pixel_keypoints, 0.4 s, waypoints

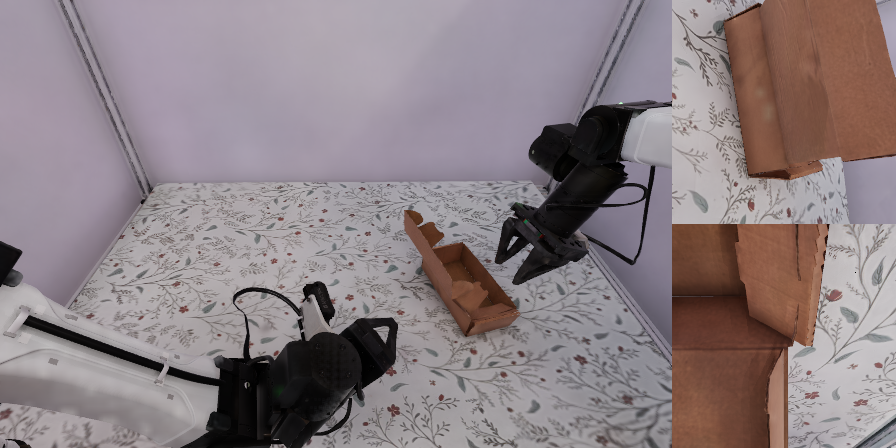R 277 70 560, -40 76 51, 27 63 -73, 43. L 65 153 500, 61 -25 75, 48 -64 -60, 39. Camera 578, -2 -77 -64

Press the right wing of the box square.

R717493532658557534679597544 L493735500557648503535674498
